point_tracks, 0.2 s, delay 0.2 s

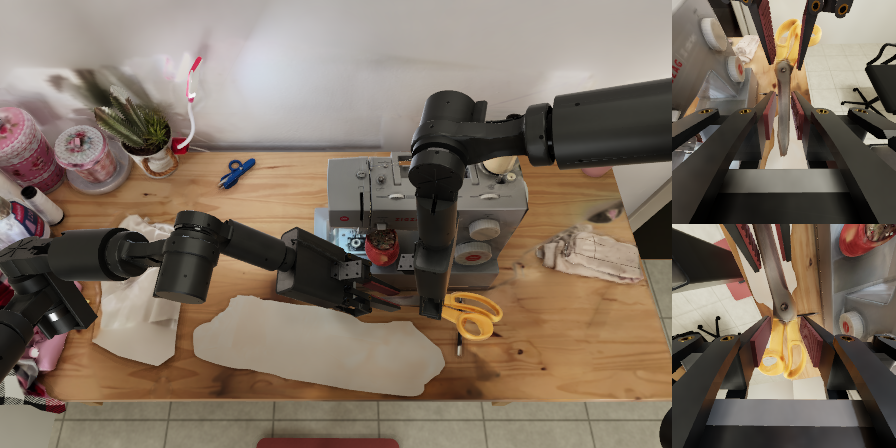R 168 129 828, 17 51 84, 29 -84 45, 38. L 90 125 835, 73 34 59, -3 88 -47, 19. Camera 1050, 0 -47 -88
0: (436.8, 270.2, 0.726)
1: (433.4, 317.4, 0.815)
2: (440.2, 285.7, 0.841)
10: (337.1, 278.8, 0.764)
11: (389.6, 310.0, 0.825)
12: (389.2, 287.7, 0.844)

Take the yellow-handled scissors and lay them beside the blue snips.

0: (436.8, 270.2, 0.726)
1: (432.6, 321.7, 0.811)
2: (441.1, 281.7, 0.844)
10: (336.9, 278.5, 0.764)
11: (389.2, 304.1, 0.830)
12: (389.1, 292.8, 0.840)
